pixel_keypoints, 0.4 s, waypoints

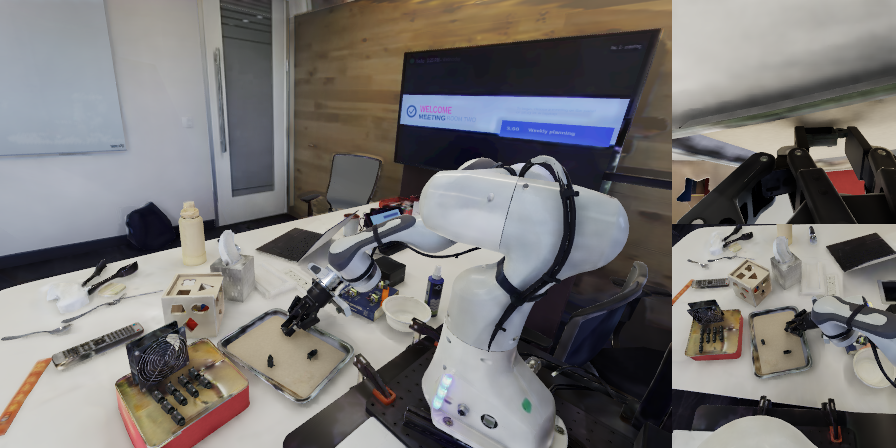R -144 316 981, -68 72 -16, 50 29 -82, 33. Camera 664, 6 -94 -35

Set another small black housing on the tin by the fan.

R478610504449650492452656520
